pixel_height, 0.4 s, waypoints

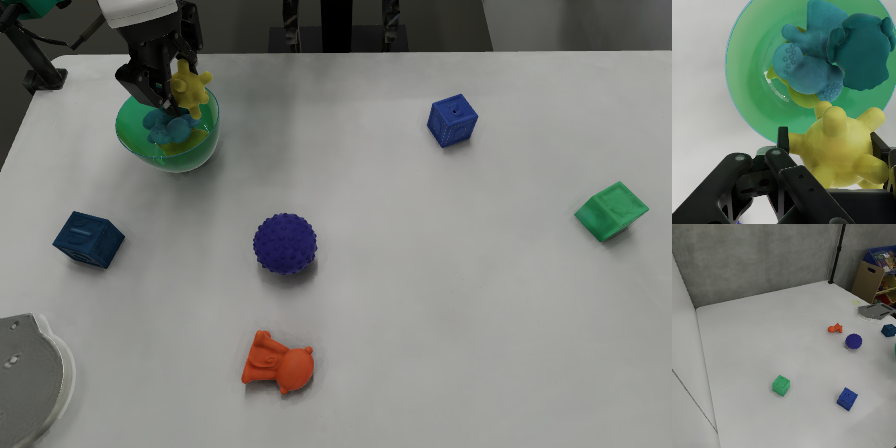R -211 431 425, -1 100 1, 34 0 94, 54. Camera 567, -1 88 47, 100 1 0

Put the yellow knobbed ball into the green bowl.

R169101137500495499459
